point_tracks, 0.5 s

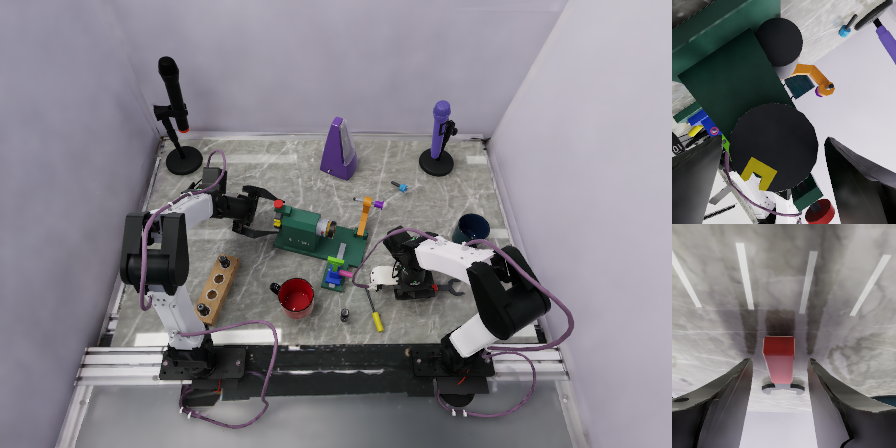R 241 176 1021, 12 51 85, -7 -85 52, 47. L -167 -20 1016, 73 12 68, 22 -97 -6, 84. Camera 978, 3 -51 -86
0: (426.9, 270.2, 0.918)
1: (425.5, 299.2, 1.003)
2: (420.8, 276.4, 1.038)
10: (235.6, 210.2, 0.935)
11: (279.3, 198.2, 1.013)
12: (271.3, 234.9, 1.019)

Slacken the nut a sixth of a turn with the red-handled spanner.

0: (427.0, 270.2, 0.918)
1: (425.3, 298.2, 1.004)
2: (420.9, 277.0, 1.036)
10: (235.5, 210.2, 0.933)
11: (279.5, 197.8, 1.009)
12: (271.8, 234.0, 1.018)
